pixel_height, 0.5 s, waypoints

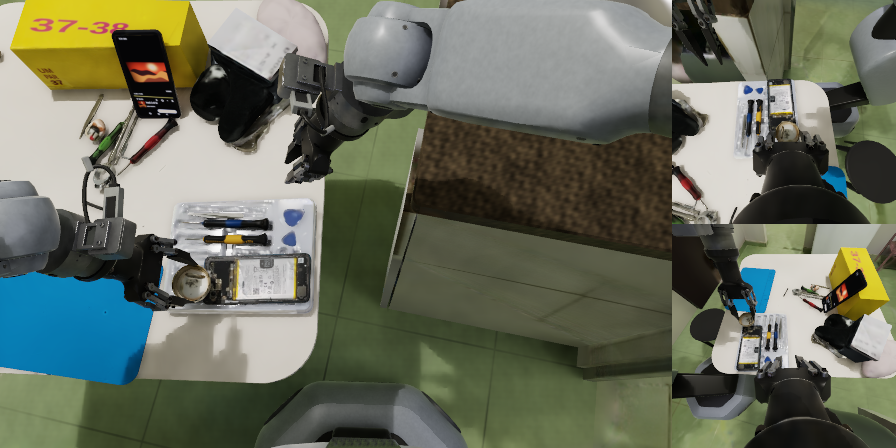R -99 714 316, -47 88 -1, -1 0 100, 32. L -252 784 165, 37 93 -2, -3 0 -100, 56. Camera 850, -4 95 31, 100 4 0

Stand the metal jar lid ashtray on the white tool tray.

R285175123500500500496 L181269061500496501459
